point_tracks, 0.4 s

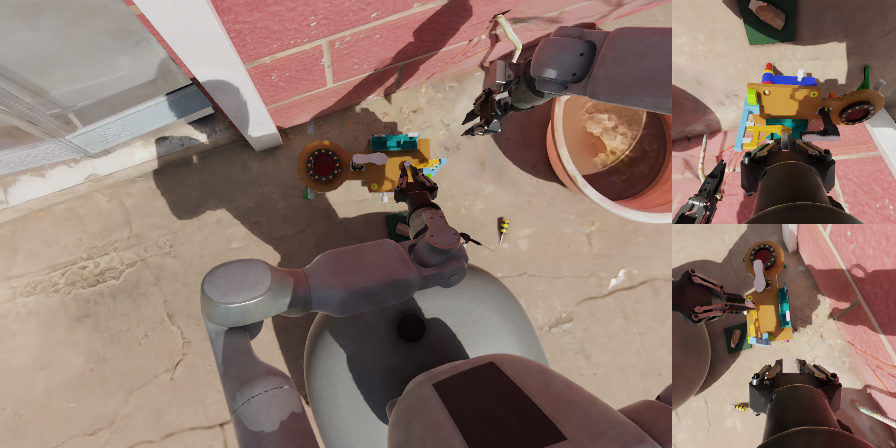R 291 -216 919, -23 13 96, 8 -99 15, 25. L 163 -135 939, -7 -67 74, -100 9 -1, 11. Camera 1142, 0 -5 -100
0: (497.3, 107.1, 0.803)
1: (464.4, 138.2, 0.916)
2: (465.0, 119.1, 0.923)
10: (417.5, 198.0, 0.850)
11: (399.6, 166.4, 0.939)
12: (413.1, 165.1, 0.939)

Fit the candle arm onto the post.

0: (497.3, 107.1, 0.803)
1: (464.5, 138.3, 0.916)
2: (465.1, 119.0, 0.923)
10: (417.3, 198.3, 0.851)
11: (396.1, 167.0, 0.940)
12: (416.1, 165.1, 0.940)
